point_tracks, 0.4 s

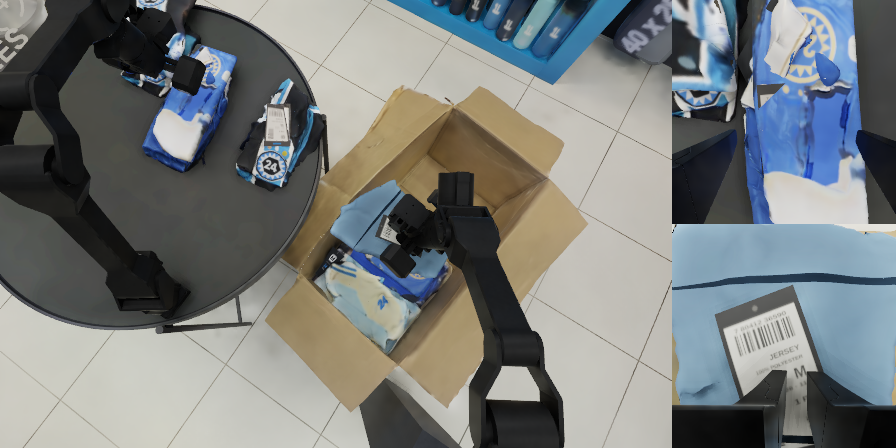R 141 17 768, -32 -1 95, 65 -73 21, 7. L -332 -297 744, 7 0 100, 93 35 -7, 86. Camera 753, 0 -26 -97
0: (436.0, 233.9, 0.654)
1: (398.8, 236.6, 0.765)
2: (406.6, 227.2, 0.771)
10: (137.2, 51.1, 0.624)
11: (196.9, 87.4, 0.740)
12: (150.2, 70.5, 0.748)

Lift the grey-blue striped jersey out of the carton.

0: (415.7, 212.0, 0.593)
1: (378.9, 216.2, 0.704)
2: (384.9, 208.3, 0.708)
10: (137.2, 51.0, 0.624)
11: (196.9, 87.4, 0.740)
12: (150.2, 70.5, 0.748)
